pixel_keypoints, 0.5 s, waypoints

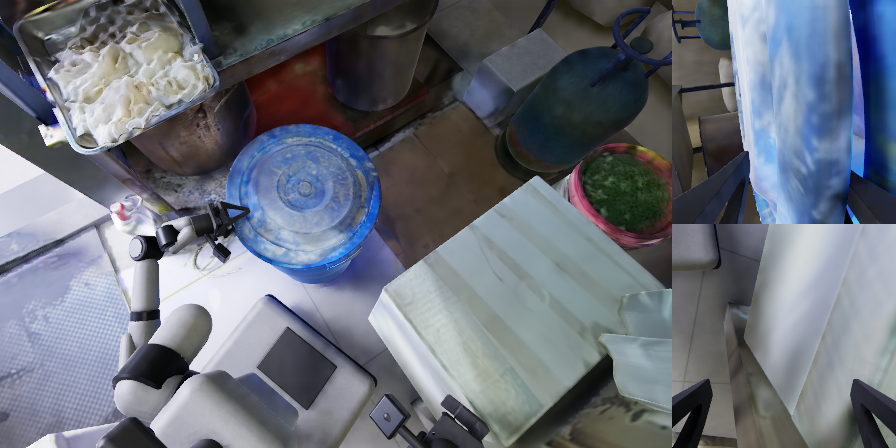R 161 324 546, 19 5 98, 58 -81 -7, 89. L -249 -24 916, 83 -24 51, -36 46 81, 46. Camera 1324, 0 -32 -95

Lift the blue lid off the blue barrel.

R606864505 L367504512412489490412476492
